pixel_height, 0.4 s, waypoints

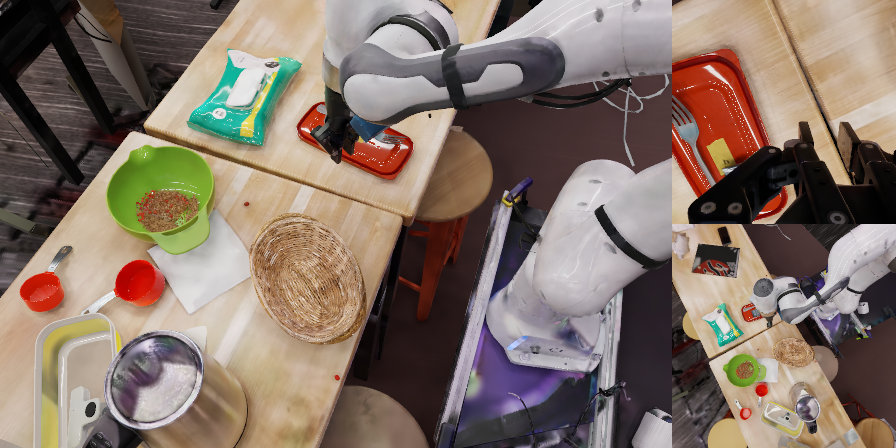R 7 736 594, -6 100 -4, -74 -7 -67, 26. Camera 848, 0 86 52, 100 1 0

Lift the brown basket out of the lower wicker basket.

R348189117494520509501
